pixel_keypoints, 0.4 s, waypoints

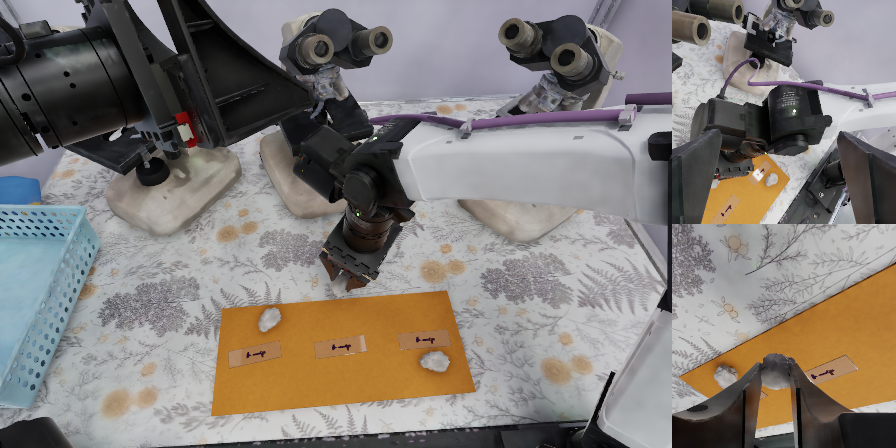R 13 77 573, -4 43 90, 84 51 -20, 23. L -55 -100 298, 77 -45 46, 59 20 -78, 87. Camera 571, -1 -61 -79

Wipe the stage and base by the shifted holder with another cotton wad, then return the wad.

R535509469509517483520525501 L263388499466295492400309505
